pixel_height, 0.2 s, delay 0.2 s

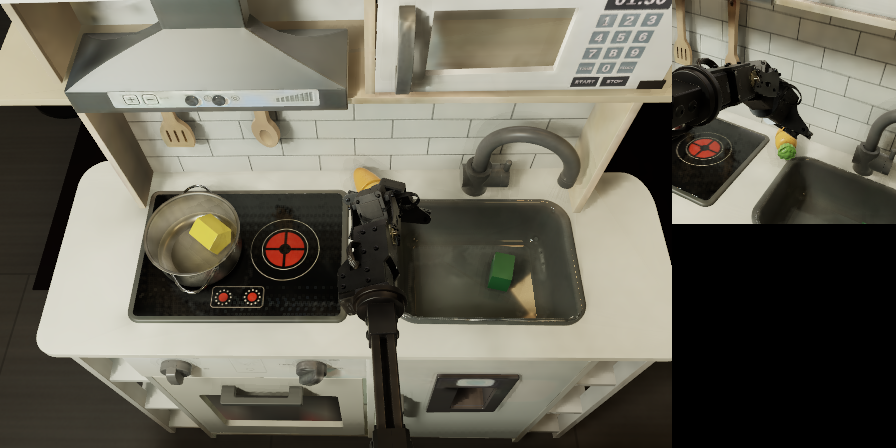R 34 635 403, 15 68 72, -96 -8 27, 19. Camera 727, -4 86 50, 100 5 0

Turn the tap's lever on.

R444196097512492495499
